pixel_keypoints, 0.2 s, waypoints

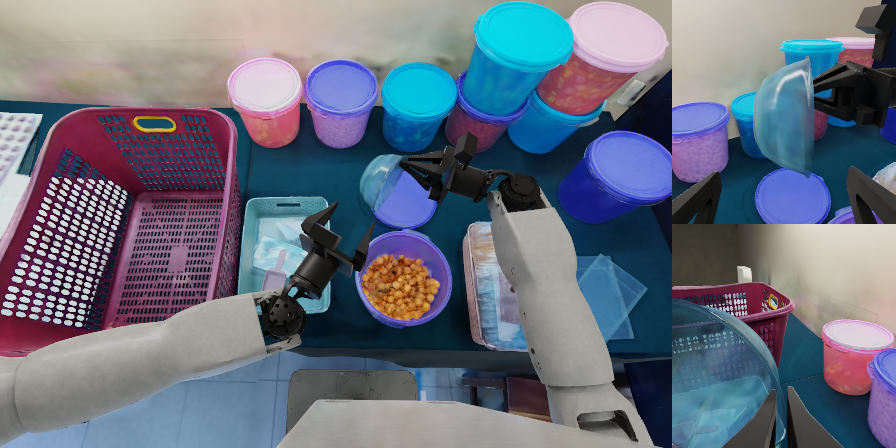R 139 -121 655, -93 -33 16, 36 -84 39, 6. L 30 -11 602, 54 -77 35, 84 49 -22, 77. Base. Head 0 66. Camera 896, 0 -41 -91

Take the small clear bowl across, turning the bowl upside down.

R630437499568415504572403500 L480571500540511499492471501 B500500500 E500501
